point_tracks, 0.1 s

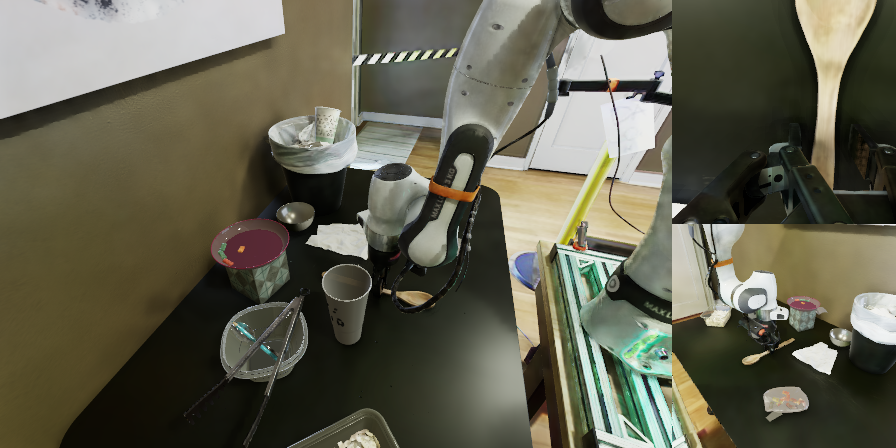R 114 162 830, 2 76 65, -38 61 -70, 40. Camera 645, -2 -80 -60
0: (383.6, 254.4, 0.752)
1: (383.5, 278.5, 0.851)
2: (376.8, 296.0, 0.809)

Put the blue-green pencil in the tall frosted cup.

0: (384.7, 249.3, 0.744)
1: (384.5, 274.3, 0.843)
2: (377.9, 291.7, 0.801)
